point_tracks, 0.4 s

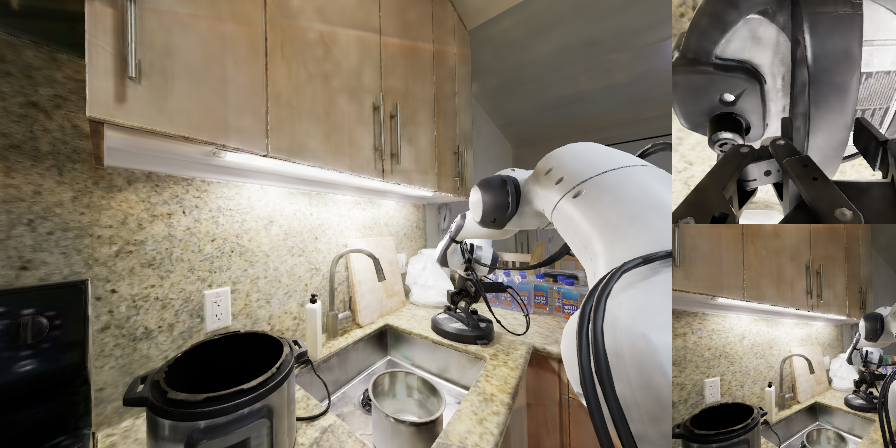R 501 346 942, -3 94 33, -99 2 -14, 46. Camera 588, -2 -100 1
0: (466.7, 284.2, 0.902)
1: (467.8, 309.2, 0.946)
2: (452.8, 310.3, 0.937)

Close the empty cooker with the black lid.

0: (466.3, 284.3, 0.908)
1: (462.0, 309.2, 0.950)
2: (457.5, 309.6, 0.948)
